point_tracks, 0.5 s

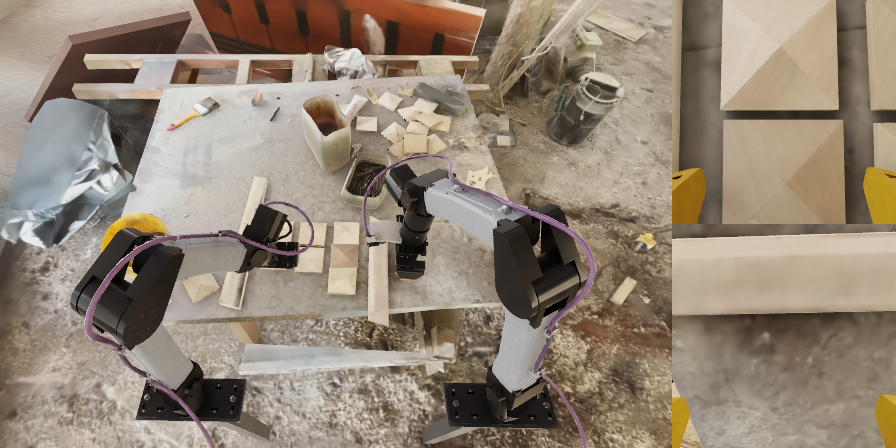R 162 71 876, -4 57 82, 8 -82 57, 93. L -155 72 940, 6 6 100, 100 5 -6, 78. Camera 843, -2 -56 -83
0: (416.1, 225.5, 0.777)
1: (405.6, 275.8, 0.844)
2: (404.3, 234.2, 0.908)
10: (262.3, 253.1, 0.820)
11: (293.9, 253.5, 0.937)
12: (255.4, 251.5, 0.943)

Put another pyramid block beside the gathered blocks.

0: (416.1, 225.5, 0.777)
1: (405.6, 275.9, 0.844)
2: (404.3, 234.3, 0.908)
10: (222.7, 257.7, 0.748)
11: (257.4, 249.0, 0.873)
12: (210.1, 260.5, 0.863)
